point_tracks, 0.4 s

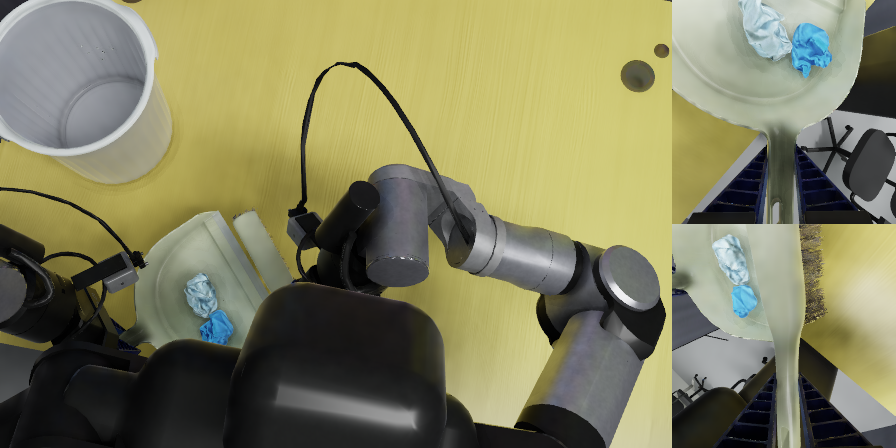R -41 134 1078, -42 43 80, 81 -22 54, 22. L -287 168 1130, 48 35 80, 51 63 -58, 26. Camera 1300, 0 -19 -98
0: (343.0, 292.0, 0.982)
1: (291.9, 328.5, 1.067)
2: (318.0, 319.5, 1.090)
10: (67.6, 321.6, 1.034)
11: (137.6, 355.1, 1.117)
12: (125.6, 331.7, 1.144)

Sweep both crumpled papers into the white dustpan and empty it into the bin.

0: (426.5, 266.2, 1.061)
1: (368.3, 288.2, 1.149)
2: (379.5, 288.4, 1.160)
10: (67.7, 321.5, 1.034)
11: (134.2, 348.4, 1.124)
12: (128.9, 338.2, 1.136)
